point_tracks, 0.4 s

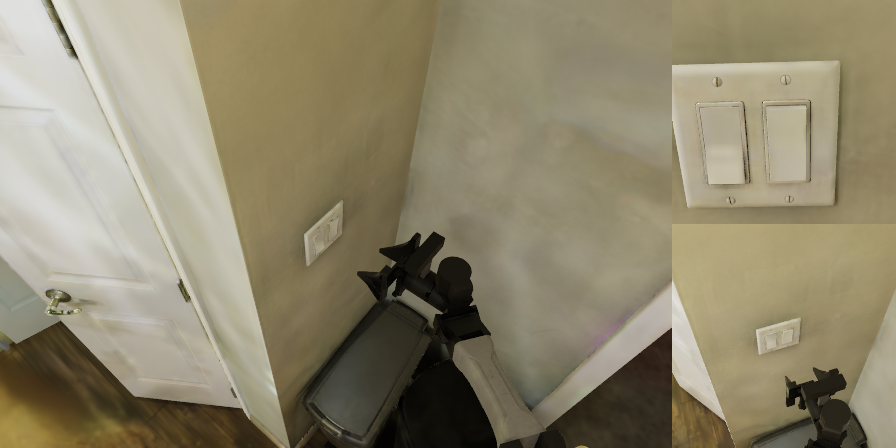R 78 84 1043, -77 -49 41, 64 -59 49, 74. Camera 1188, 0 -61 -79
0: (421.5, 295.6, 0.993)
1: (359.5, 278.7, 1.020)
2: (386.5, 250.5, 1.066)

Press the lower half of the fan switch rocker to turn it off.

done
